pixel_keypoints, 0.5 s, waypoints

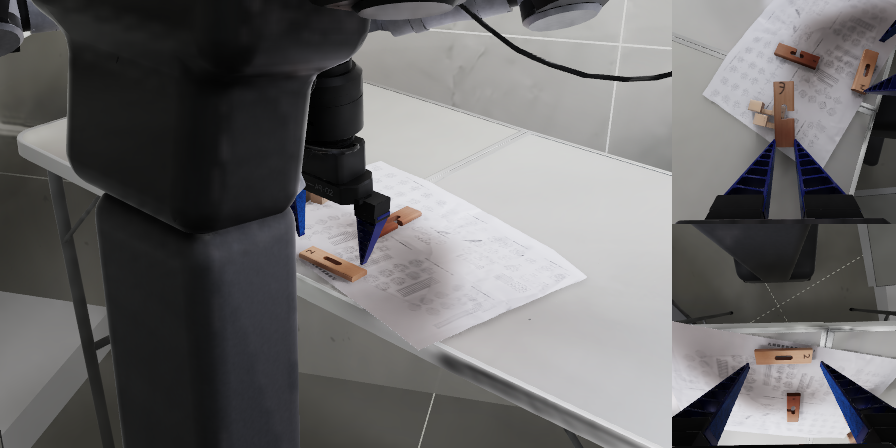R -7 24 1268, 0 89 46, -74 -32 60, 103. L -74 -81 1433, 50 83 24, -33 44 -84, 28. Camera 643, 0 -89 -46

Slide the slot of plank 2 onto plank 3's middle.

R496421508533578508460528508 L403305500442422503453407497
